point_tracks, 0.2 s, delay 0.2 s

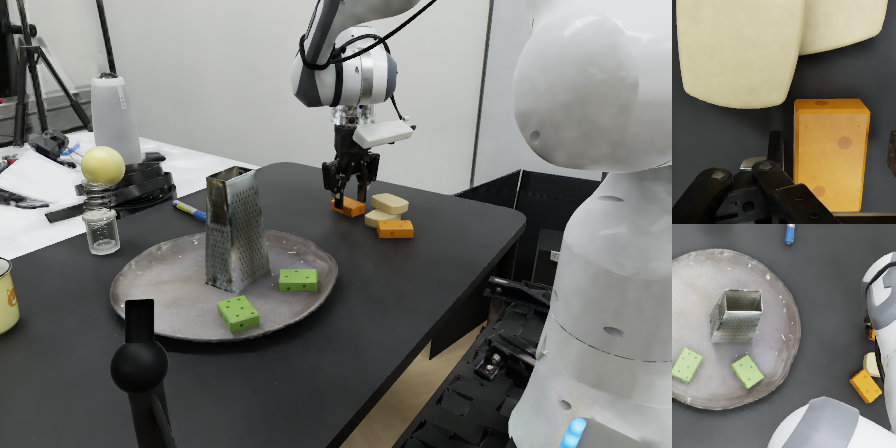R 31 -47 1116, -1 92 39, -75 25 -61, 62. Camera 427, 1 -92 -40
0: (351.9, 146.3, 1.069)
1: (364.5, 197.6, 1.141)
2: (336.2, 206.3, 1.091)

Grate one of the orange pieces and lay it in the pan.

0: (351.8, 152.2, 1.077)
1: (364.5, 202.5, 1.150)
2: (336.2, 211.7, 1.099)
